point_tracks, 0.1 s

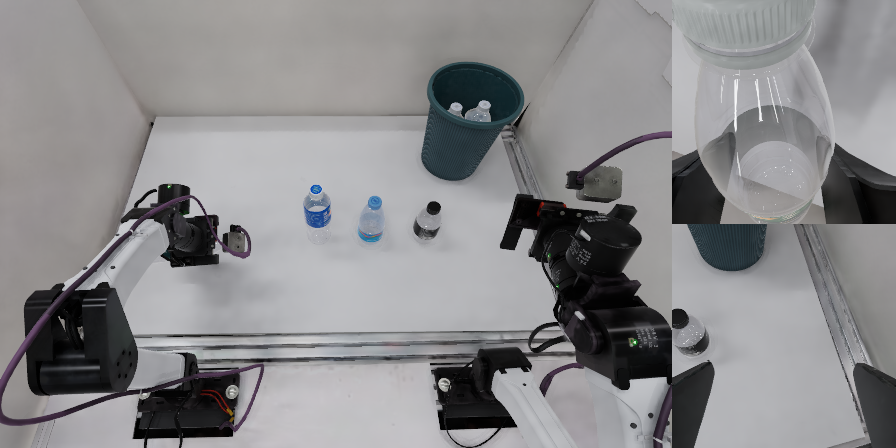R 346 -3 610, 25 -62 74, 97 13 -21, 93. L -338 52 871, 4 20 98, 8 98 -20, 55. Camera 854, 1 -52 -86
0: (562.1, 274.7, 0.520)
1: (510.2, 217.5, 0.622)
2: (585.4, 226.4, 0.597)
10: (166.5, 237.7, 0.754)
11: (191.5, 262.0, 0.863)
12: (191.5, 230.5, 0.879)

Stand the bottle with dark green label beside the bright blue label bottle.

0: (562.2, 274.7, 0.520)
1: (510.2, 217.5, 0.621)
2: (585.5, 226.4, 0.597)
10: (173.0, 230.5, 0.745)
11: (205.3, 235.0, 0.864)
12: (201.6, 221.1, 0.864)
